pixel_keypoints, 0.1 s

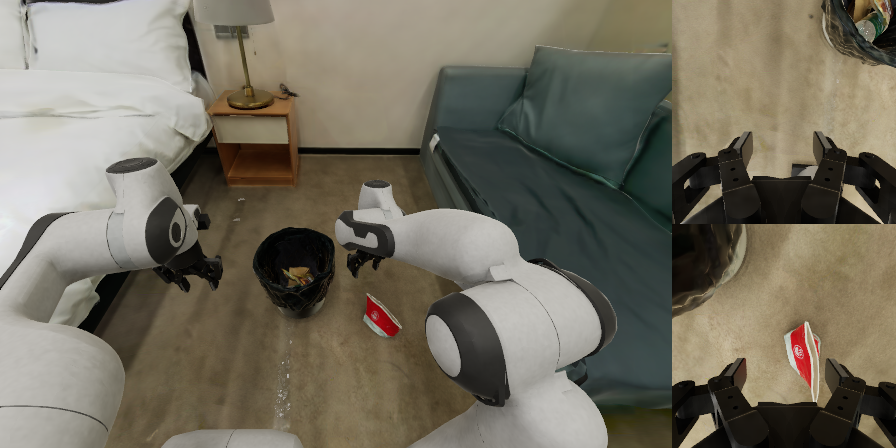R 99 156 920, -3 80 60, 88 -27 40, 71. L -324 145 653, -2 72 69, 99 -5 9, 55. Camera 980, 2 -73 -68

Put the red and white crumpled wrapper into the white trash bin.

R541548523529594522547575529 L347542500379589500351593501
